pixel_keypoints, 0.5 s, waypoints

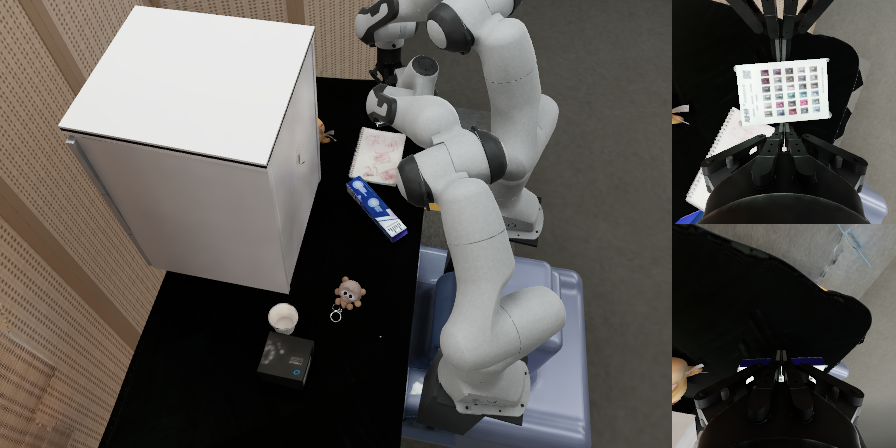R 170 -435 1725, 4 76 65, 97 -17 15, 1. L 202 -324 1666, -8 25 97, 98 -18 13, 1. Camera 1317, 0 -52 -85

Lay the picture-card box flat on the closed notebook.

R544277471544332472547330470 L564347460558369463553371464
